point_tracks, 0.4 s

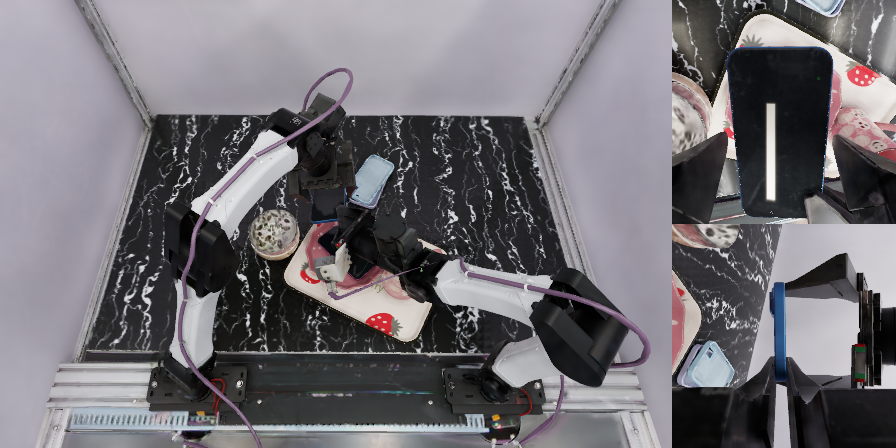R 9 -21 899, -74 -36 57, -24 -66 -72, 8. L -17 -68 940, 20 20 96, 98 -11 -18, 87. Camera 959, 0 -50 -86
0: (386.7, 235.5, 0.831)
1: (341.8, 218.1, 0.909)
2: (338.7, 209.2, 0.889)
10: (314.5, 175.6, 0.825)
11: (352.5, 189.5, 0.930)
12: (304.4, 195.8, 0.949)

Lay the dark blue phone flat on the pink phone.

0: (386.7, 235.4, 0.831)
1: (341.4, 216.9, 0.906)
2: (339.1, 210.4, 0.892)
10: (314.1, 177.2, 0.826)
11: (352.8, 190.2, 0.931)
12: (304.6, 196.8, 0.952)
